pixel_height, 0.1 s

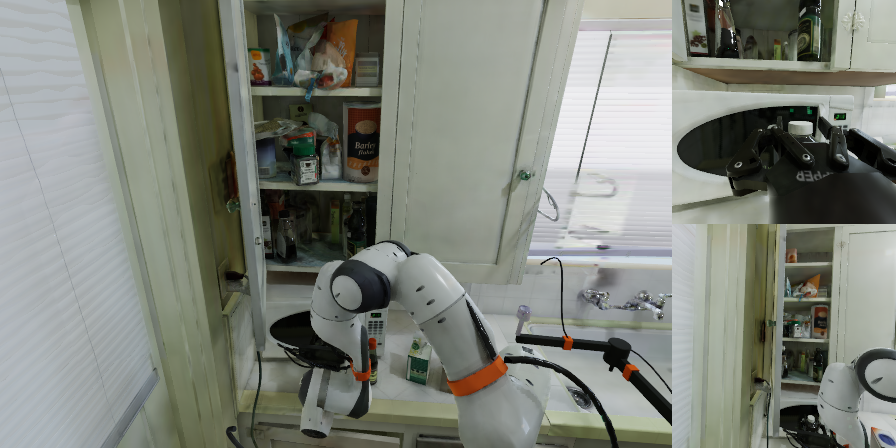R -2 769 1008, 15 -23 96, 99 0 -16, 65. Camera 978, 0 37 93, 100 0 0

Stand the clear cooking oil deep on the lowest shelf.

R335328205499500500460
